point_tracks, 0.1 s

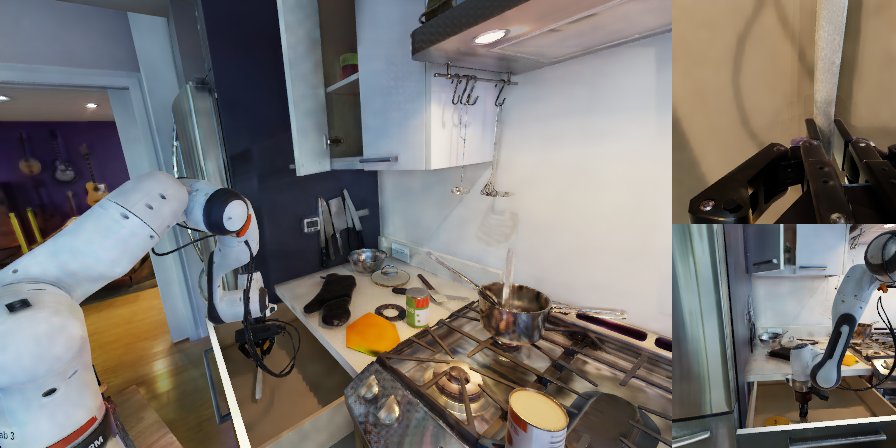R -279 507 998, 8 99 15, -97 11 -24, 15. Camera 555, -8 -97 -23
0: (256.0, 331.9, 0.980)
1: (264.8, 361.2, 1.002)
2: (255.0, 363.4, 0.994)

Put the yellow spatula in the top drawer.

0: (257.3, 331.6, 0.990)
1: (265.4, 360.5, 1.013)
2: (258.6, 362.0, 1.008)
